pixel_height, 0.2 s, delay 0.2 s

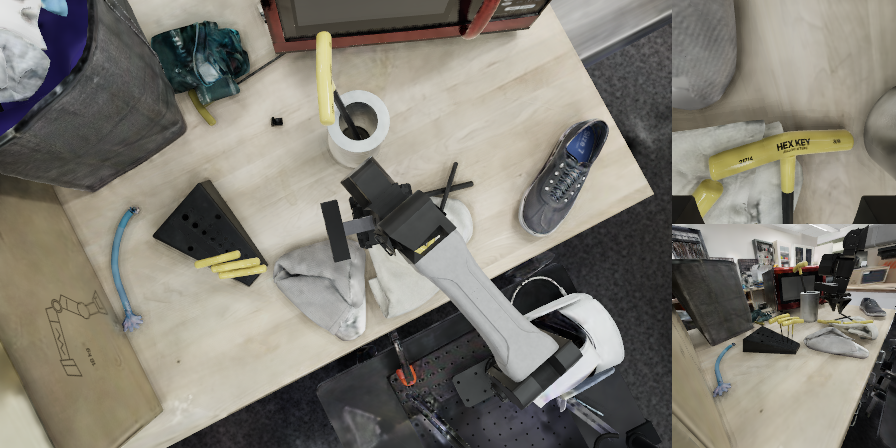R 113 820 63, -9 99 12, -23 -14 96, 33. Camera 896, 0 100 4, 100 0 0

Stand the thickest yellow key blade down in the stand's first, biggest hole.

R393204038498499500501
